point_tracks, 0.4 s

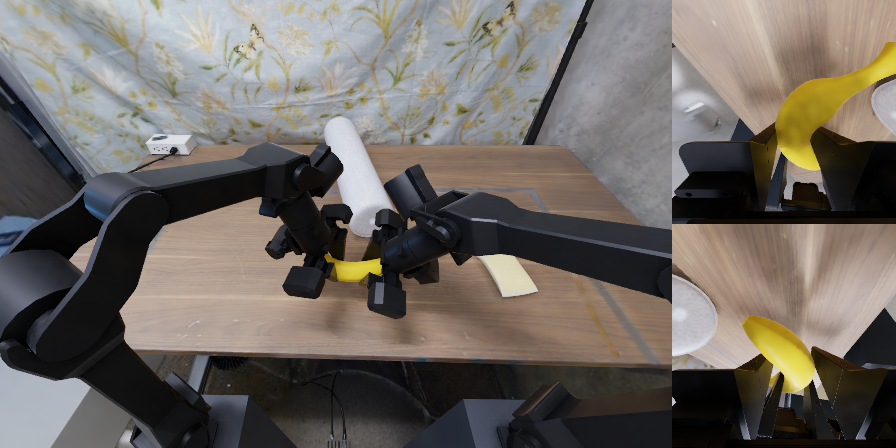R 55 89 535, -50 41 76, -15 82 -55, 41. L 0 87 532, 37 68 63, 33 -73 60, 29. Camera 542, -2 -69 -72
0: (409.3, 249.4, 0.444)
1: (366.7, 256.8, 0.552)
2: (363.6, 286.5, 0.519)
10: (309.0, 227.5, 0.456)
11: (340.3, 260.0, 0.546)
12: (331.9, 281.5, 0.517)

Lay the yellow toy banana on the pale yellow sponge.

0: (409.5, 249.0, 0.444)
1: (366.3, 261.5, 0.546)
2: (364.4, 281.2, 0.524)
10: (309.3, 227.9, 0.455)
11: (339.6, 262.7, 0.543)
12: (333.0, 279.3, 0.520)
